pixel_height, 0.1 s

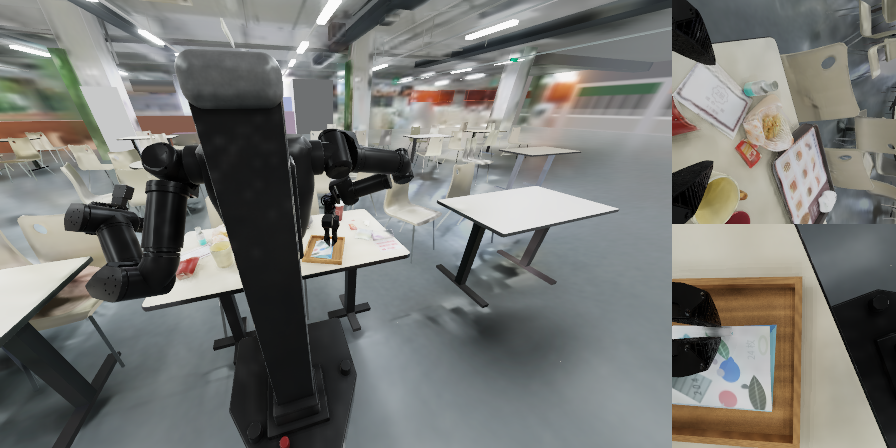R -27 653 933, 0 100 -1, -99 0 11, 9. L -717 466 788, 10 58 81, 99 2 -14, 92. Camera 708, 0 49 87, 100 0 0

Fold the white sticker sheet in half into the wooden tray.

R332245050500500500491
